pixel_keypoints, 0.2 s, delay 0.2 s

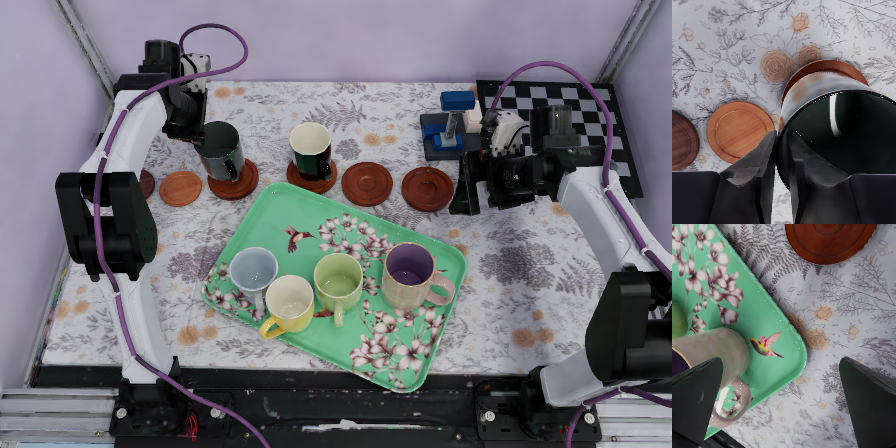R 241 -40 937, -48 1 88, 86 -18 47, 89. L -275 -174 1060, 9 -3 100, 99 14 -9, 7. Camera 948, -2 -51 -86

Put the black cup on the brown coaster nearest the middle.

R690461500613473500658459500 L347371529375389526366386526
